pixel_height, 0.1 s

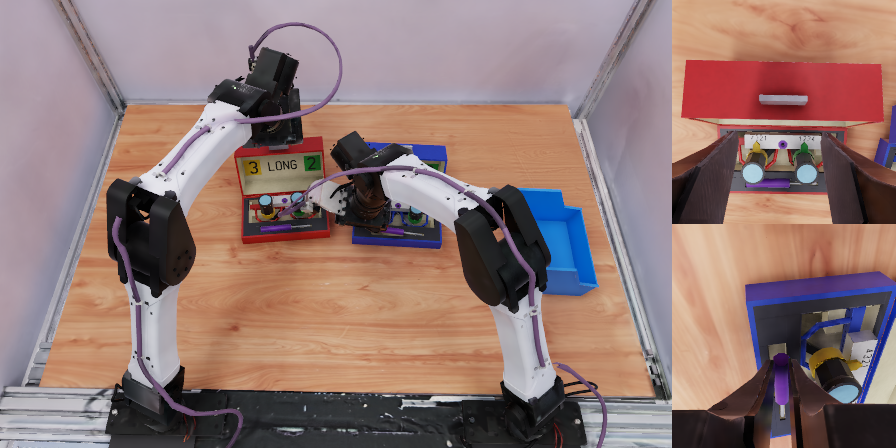R 58 888 549, -18 97 19, 11 -17 98, 11. L -134 765 674, -5 77 63, 100 0 9, 60. Camera 942, -2 85 53, 100 2 0

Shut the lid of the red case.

R373225054500500500513 L275139176500500500501
